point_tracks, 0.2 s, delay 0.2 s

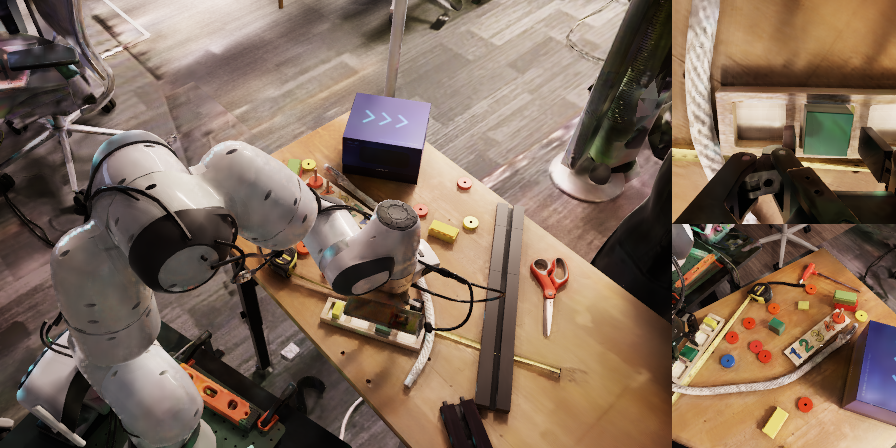R 102 196 1259, 1 63 78, -94 -26 22, 46. Camera 1135, 0 -63 -78
0: (389.5, 287.9, 1.166)
1: (401.6, 325.0, 1.252)
2: (370.7, 315.6, 1.267)

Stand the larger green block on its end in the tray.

0: (369.2, 236.4, 1.172)
1: (381.8, 278.1, 1.256)
2: (352.1, 267.6, 1.273)
